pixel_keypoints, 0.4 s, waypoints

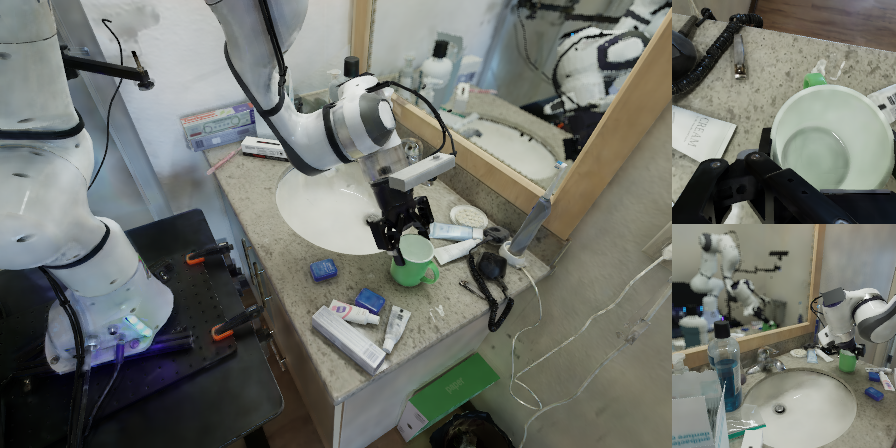R 157 62 676, 35 92 19, -77 40 -49, 76. Camera 589, 2 -70 -71

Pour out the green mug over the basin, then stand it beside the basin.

R562460506592531493573551525
